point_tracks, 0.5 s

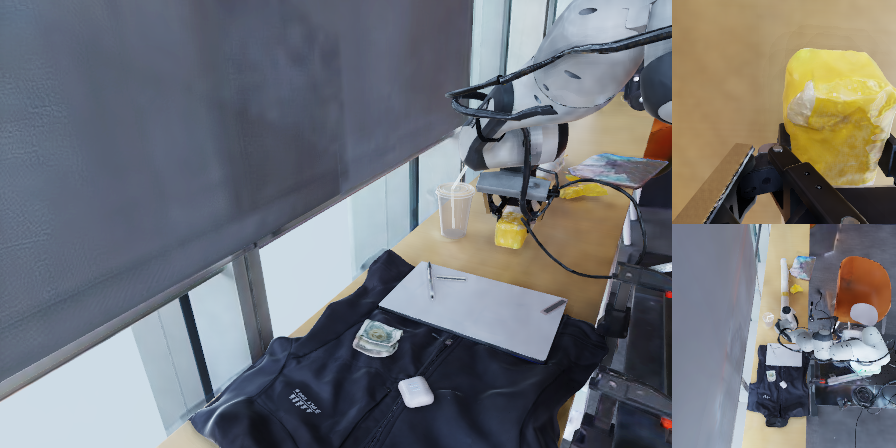R 413 4 1015, 17 80 58, -84 -18 50, 58. Camera 514, -7 -91 -41
0: (516.7, 181.9, 0.946)
1: (531.2, 229.0, 0.996)
2: (496.0, 222.8, 1.035)

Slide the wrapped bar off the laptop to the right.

0: (513.2, 185.6, 0.973)
1: (519.6, 228.7, 1.035)
2: (502.9, 226.2, 1.053)
